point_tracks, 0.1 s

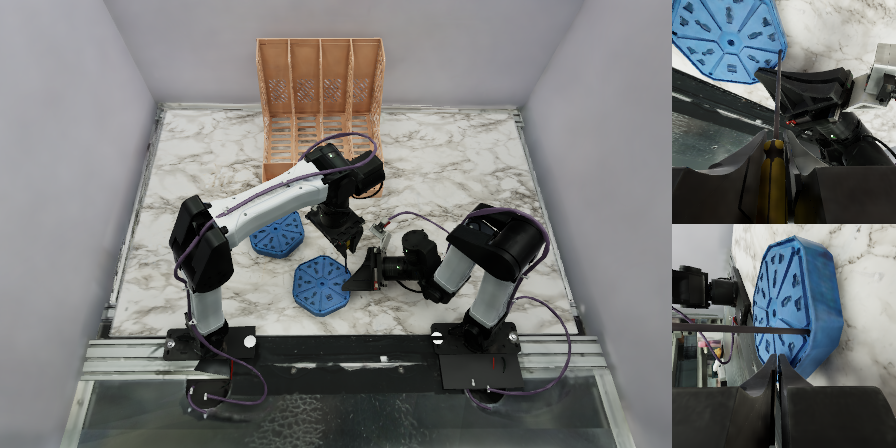R 30 144 978, -96 5 29, 30 16 94, 0. L 21 53 882, 2 49 87, 78 -55 29, 17. Camera 967, 3 -48 -88
0: (398.5, 284.0, 0.942)
1: (347.2, 284.0, 0.968)
2: (349.5, 284.2, 0.987)
10: (345.8, 220.6, 0.778)
11: (352.5, 243.5, 0.887)
12: (339.1, 253.3, 0.877)

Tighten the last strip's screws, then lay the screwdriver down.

0: (398.2, 285.2, 0.945)
1: (347.4, 285.6, 0.974)
2: (349.9, 285.9, 0.993)
10: (344.7, 219.9, 0.784)
11: (347.8, 245.4, 0.891)
12: (340.4, 250.5, 0.885)
